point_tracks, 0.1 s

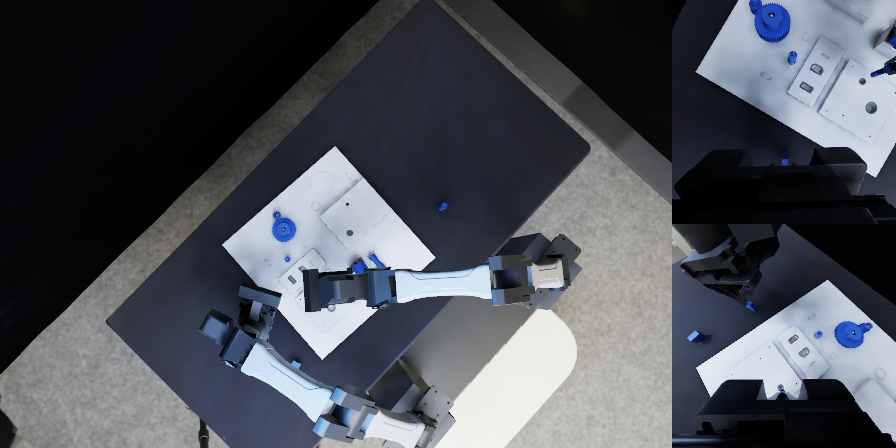R -7 152 1355, -56 11 82, -7 -99 8, 10. L -189 247 1367, 11 -25 96, 96 29 -3, 26. Camera 1428, 0 -8 -100
0: (363.3, 285.8, 1.257)
1: (333.7, 293.0, 1.354)
2: (332.9, 280.6, 1.356)
10: (245.5, 348.1, 1.251)
11: (267.5, 328.3, 1.366)
12: (249.6, 322.7, 1.368)

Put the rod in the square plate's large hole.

0: (362.5, 287.2, 1.267)
1: (333.6, 292.7, 1.365)
2: (333.0, 283.4, 1.367)
10: (248.9, 345.4, 1.270)
11: (271.0, 326.5, 1.384)
12: (253.3, 321.1, 1.387)
